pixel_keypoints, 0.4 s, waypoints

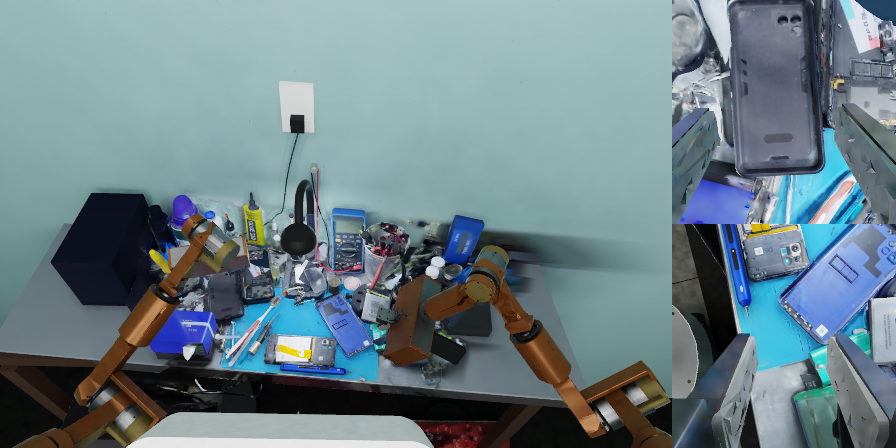R 95 231 895, -48 45 75, 30 -72 62, 26. L -278 116 1009, -10 40 91, 97 -16 18, 43. Camera 960, 2 -68 -73

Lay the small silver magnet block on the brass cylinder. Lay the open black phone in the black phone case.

R537648543518700537519674534 L374550501395572500371578502
